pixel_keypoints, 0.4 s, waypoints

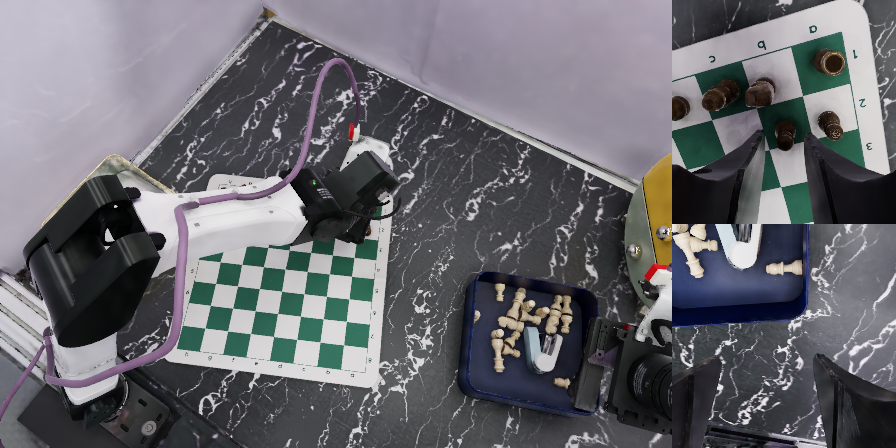R 326 202 575, 9 9 99, 97 23 -11, 69. L 20 -6 803, 20 -14 97, 93 35 -14, 29. Camera 768, -1 -40 -92

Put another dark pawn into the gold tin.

R828799500730735501810767500 L497510496517498499506492494
